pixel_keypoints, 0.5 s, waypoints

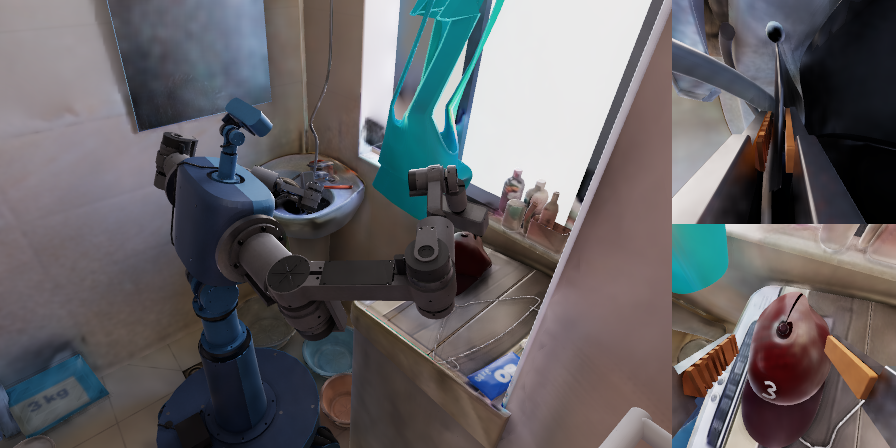R 350 19 1119, 34 40 85, 82 32 -48, 68. L -135 -150 1768, -20 -5 98, 12 99 7, 9. Camera 1640, 0 -83 -56

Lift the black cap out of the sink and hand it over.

R623489511611508510642524510 L473448500470452500469446500
